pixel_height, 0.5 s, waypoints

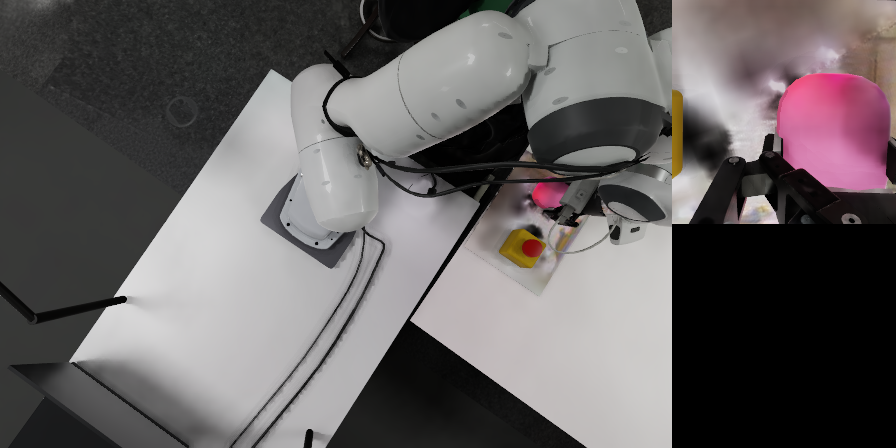R 532 951 131, -22 96 16, 57 0 82, 71. Camera 954, 0 100 7, 100 0 0

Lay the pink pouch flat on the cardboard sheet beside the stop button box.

R554197005500500500516
